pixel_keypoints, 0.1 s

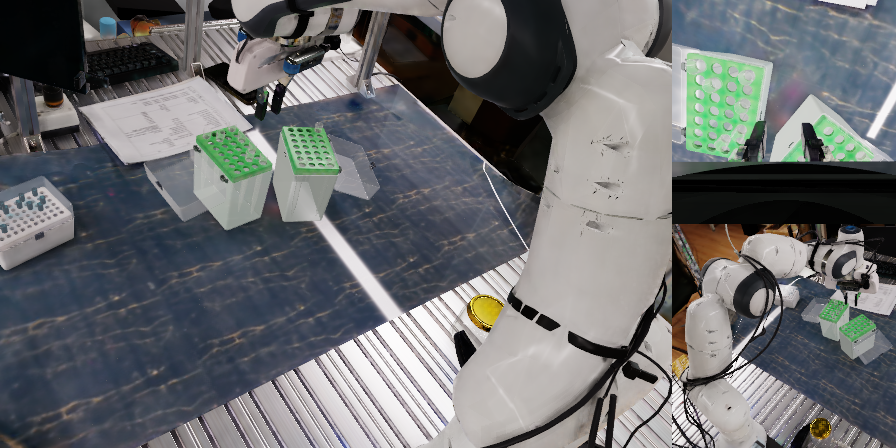R -120 -201 1005, -26 69 67, 59 -44 68, 30. Camera 774, 23 -69 -69

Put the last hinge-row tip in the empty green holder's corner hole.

R418239478399341480418323485
